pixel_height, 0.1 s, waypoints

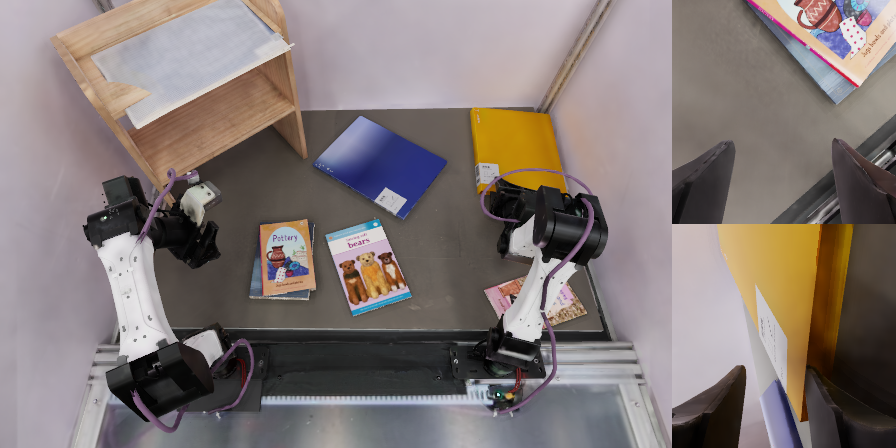R 403 922 617, 22 35 91, -8 94 -34, 36. L -302 744 373, 45 77 45, 72 -1 -70, 59. Camera 954, -4 87 48, 100 4 0

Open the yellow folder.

R498187033503501499482 L207243210499500500501
